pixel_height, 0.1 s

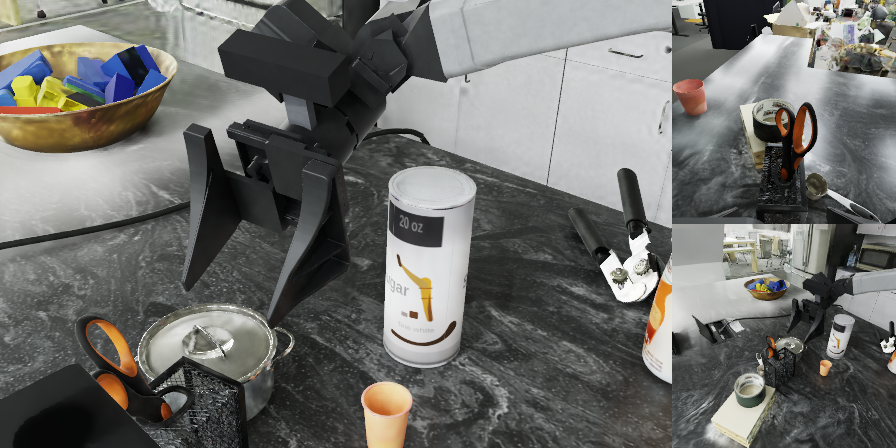R -75 326 458, -50 32 -80, -85 -6 52, 74. Camera 488, 0 50 86, 100 0 0

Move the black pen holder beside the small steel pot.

R235297159500500498500
